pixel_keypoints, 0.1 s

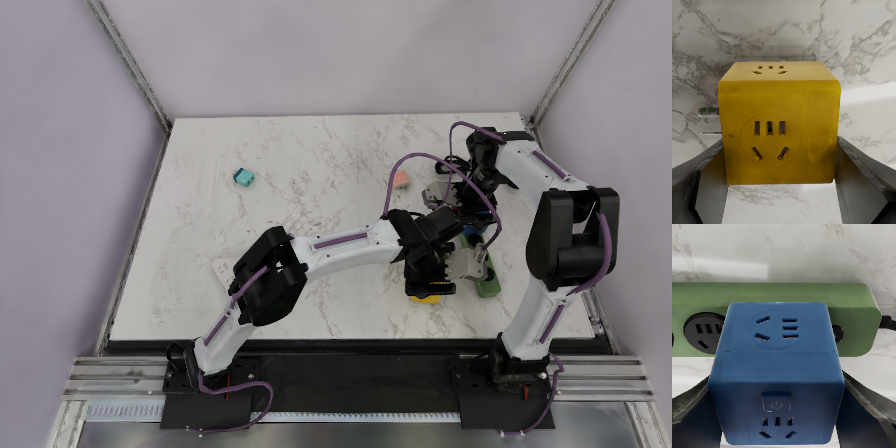R 336 -20 904, -9 52 85, -12 -85 51, 60. L 199 131 833, 49 51 71, -16 85 -50, 58. Camera 855, -3 -50 -87

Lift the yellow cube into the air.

R659444500639500510633477490 L569539461591587476591563453
